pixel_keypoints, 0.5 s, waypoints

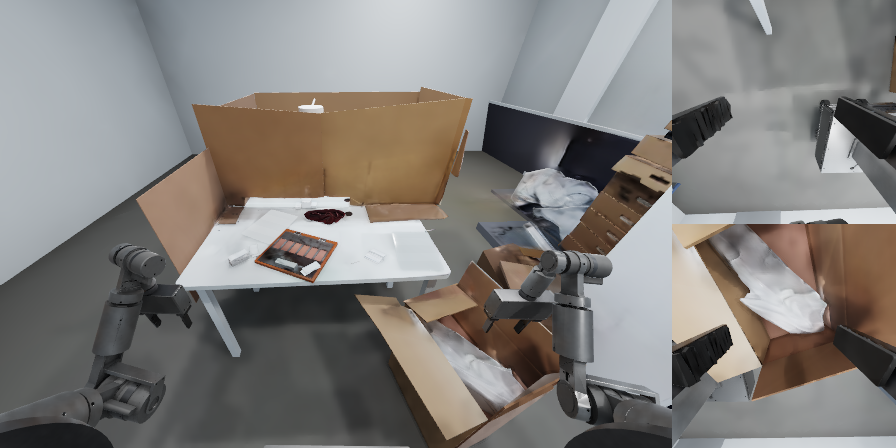R 540 339 743, -1 82 57, 100 2 -1, 96. L -532 323 746, 0 82 57, 100 2 -3, 96. Base. Camera 767, 0 -82 -58

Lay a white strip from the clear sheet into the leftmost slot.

B525500500
